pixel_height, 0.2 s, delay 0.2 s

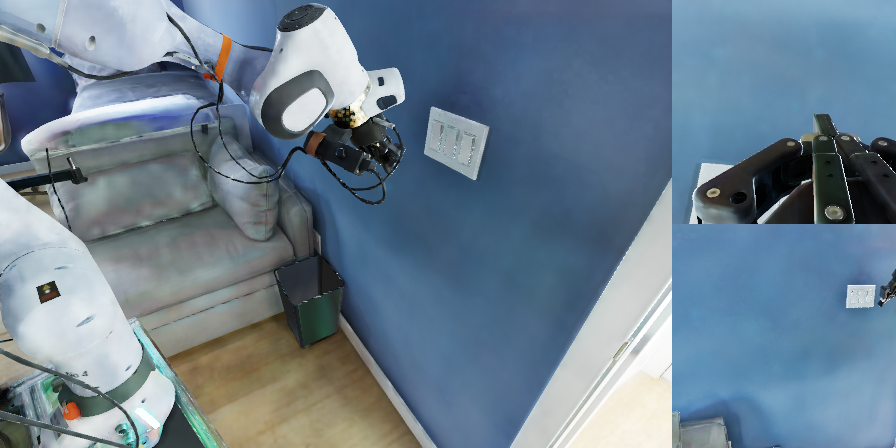R 108 295 651, 45 81 38, -65 0 76, 0. Camera 658, -1 56 83, 100 2 0

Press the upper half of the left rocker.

R413154379511496488501
